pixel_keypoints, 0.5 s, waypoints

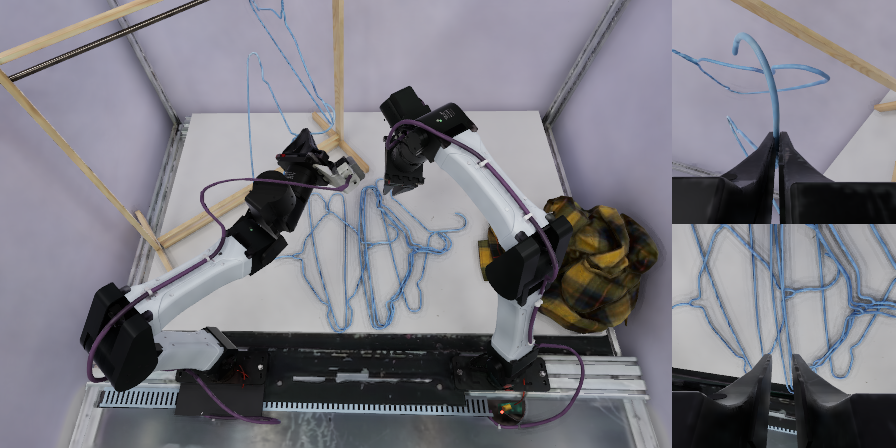R 118 -78 875, -16 16 97, 98 10 14, 17. L -55 -171 787, 37 -86 34, 48 49 73, 4. Camera 962, -3 -49 -87

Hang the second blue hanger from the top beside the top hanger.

R548472591531494581550495577 L435347494455260452446253463
